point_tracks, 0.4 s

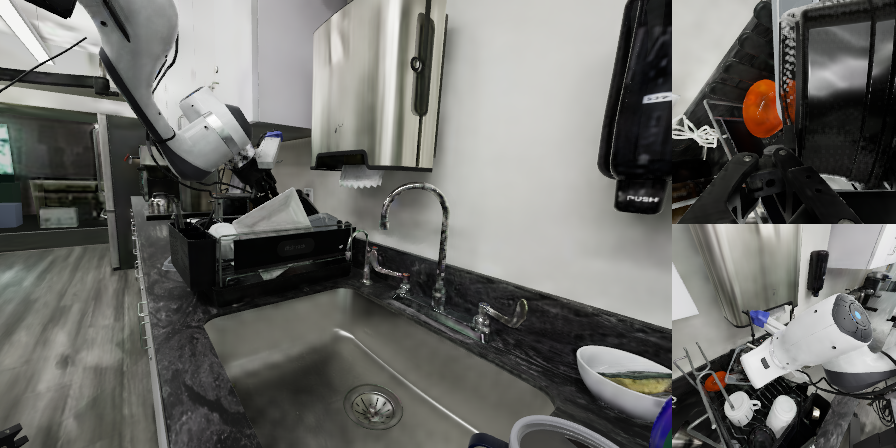R -176 -57 847, 39 64 66, -4 73 -68, 56. Camera 307, 3 -99 -16
0: (252.2, 173.9, 0.767)
1: (278.3, 196.1, 0.872)
2: (273.7, 213.8, 0.821)

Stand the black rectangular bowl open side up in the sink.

0: (251.8, 168.1, 0.766)
1: (276.6, 196.6, 0.855)
2: (274.5, 204.4, 0.830)
